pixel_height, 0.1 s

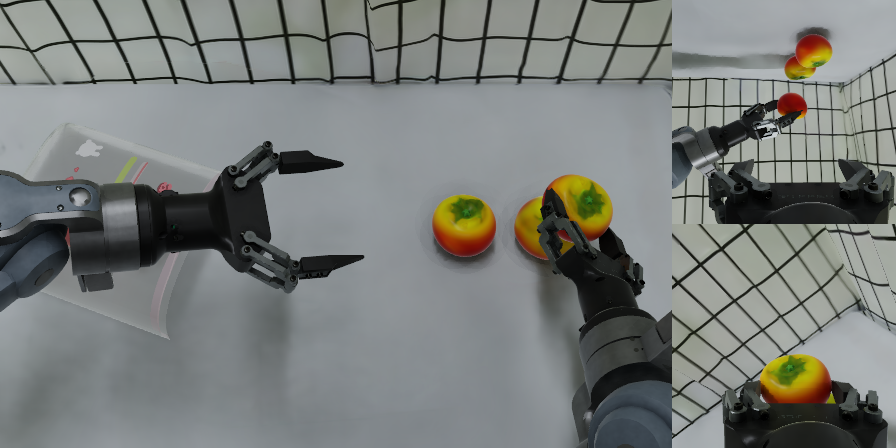R 250 822 409, 0 42 91, 81 54 -24, 74. L 13 713 354, 95 23 19, -19 -3 98, 93. Camera 941, 0 90 43, 100 0 0

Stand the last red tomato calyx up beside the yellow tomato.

R599208107493509491478 L350210229500500500501
